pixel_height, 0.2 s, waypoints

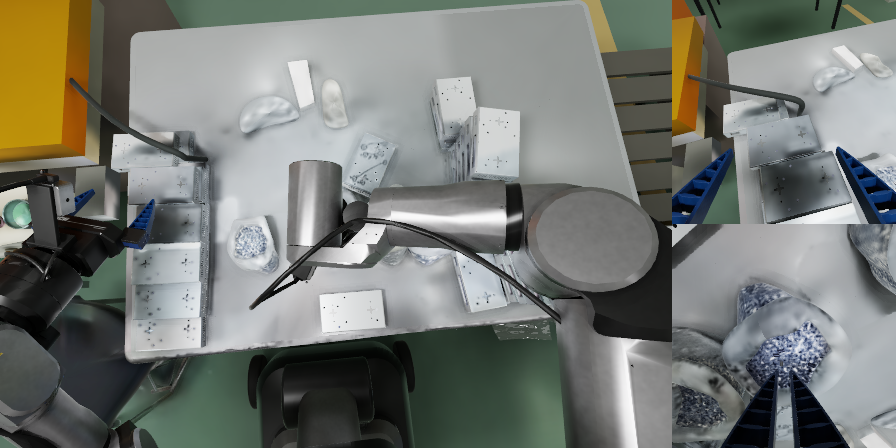R -3 665 127, 7 99 15, -91 0 42, 11. L -362 549 138, 12 59 80, 99 2 -16, 101. Camera 754, 1 98 18, 100 -1 0

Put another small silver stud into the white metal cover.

R332222085500500500499
